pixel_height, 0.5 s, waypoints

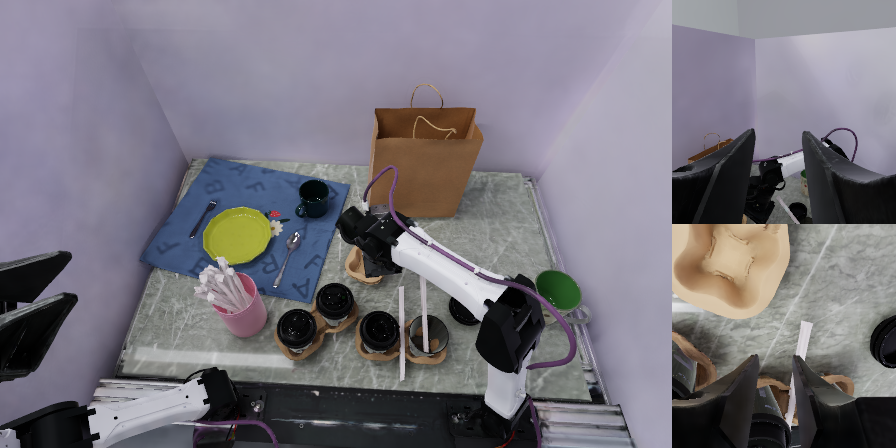R 114 801 410, 16 89 42, 98 -20 4, 30. L -241 288 136, 72 -58 37, 46 0 -89, 41. Camera 935, 0 83 56, 100 0 0

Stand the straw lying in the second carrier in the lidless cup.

R393281094479523474501 L049281648500500500499
